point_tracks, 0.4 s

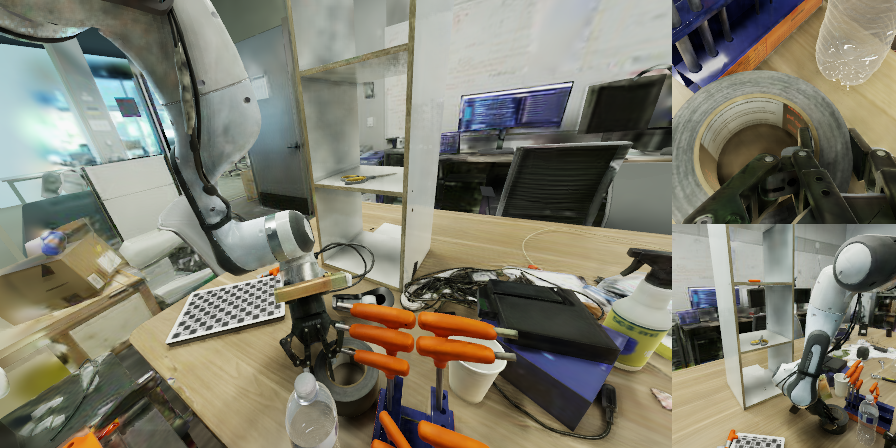R -25 296 440, 27 90 -36, -95 19 -24, 31. Camera 491, -8 -91 -41
0: (308.9, 313.1, 0.483)
1: (335.4, 373.0, 0.446)
2: (309.8, 382.2, 0.434)

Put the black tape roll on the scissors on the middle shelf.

0: (308.0, 305.3, 0.481)
1: (327.0, 367.7, 0.439)
2: (316.7, 371.2, 0.435)
